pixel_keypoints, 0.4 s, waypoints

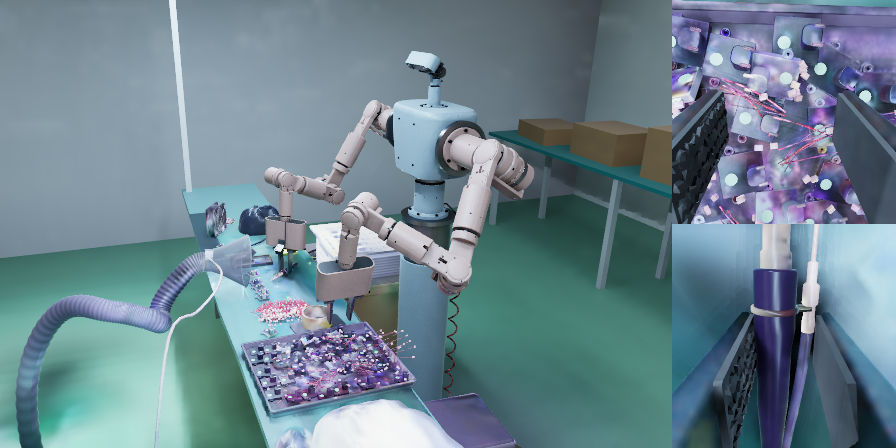R -180 161 2105, -3 96 28, -91 -14 39, 25. L 9 251 1612, -9 81 58, 94 -12 32, 48. Camera 891, 0 -94 -34

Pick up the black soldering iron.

R450521500457571499442566502 L507588500514634499492640501
